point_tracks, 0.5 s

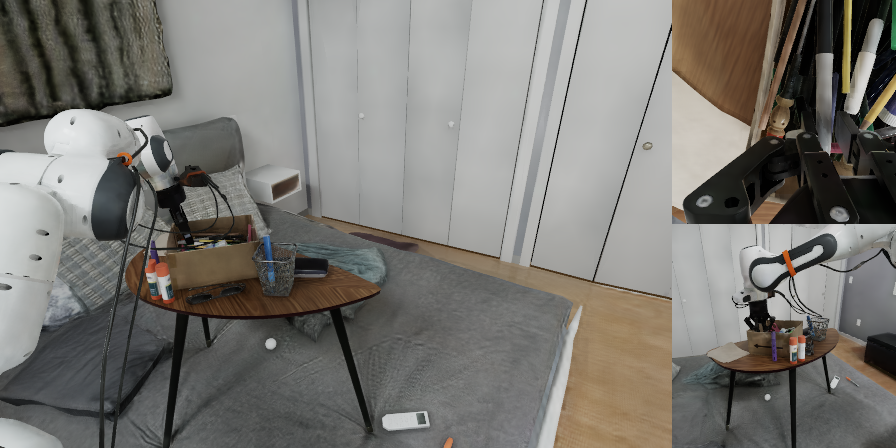R -417 40 1134, 19 85 48, 47 35 -81, 22. Camera 567, -2 -91 -41
0: (172.1, 200.8, 1.076)
1: (187.3, 235.5, 1.151)
2: (189.9, 241.2, 1.117)

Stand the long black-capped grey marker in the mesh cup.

0: (170.8, 196.4, 1.071)
1: (187.0, 232.9, 1.137)
2: (188.2, 235.5, 1.121)
